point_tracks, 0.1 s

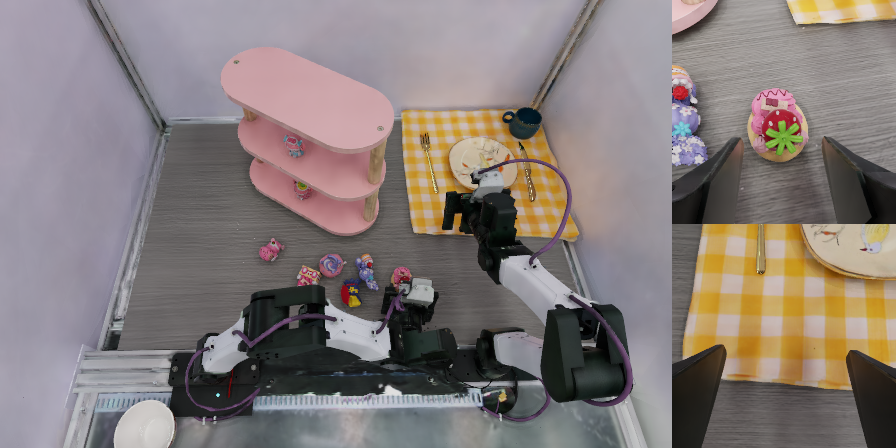R 319 -37 994, -2 -56 83, 100 -5 -2, 87. L 164 152 952, 12 -74 66, 99 10 -6, 58. Camera 955, -1 -50 -87
0: (481.0, 237.7, 0.895)
1: (443.9, 210.0, 0.995)
2: (487.7, 207.6, 0.993)
10: (405.3, 335.8, 0.873)
11: (422.3, 290.4, 0.949)
12: (389.0, 286.7, 0.954)

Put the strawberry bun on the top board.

0: (481.0, 237.6, 0.895)
1: (443.9, 209.9, 0.995)
2: (487.7, 207.6, 0.993)
10: (405.5, 328.9, 0.883)
11: (422.1, 284.7, 0.960)
12: (389.2, 281.2, 0.965)
